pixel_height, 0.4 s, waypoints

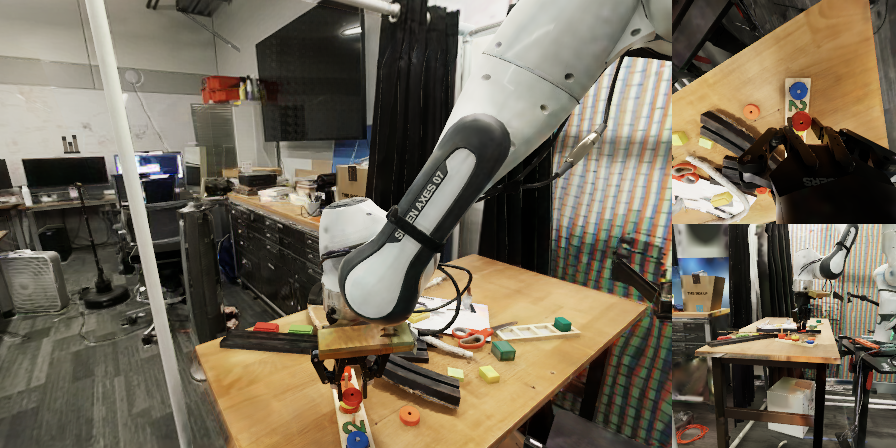R 20 431 490, 2 100 1, -99 2 -12, 36. Camera 508, 0 24 97, 100 2 0

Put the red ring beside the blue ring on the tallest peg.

R343348096499500502464
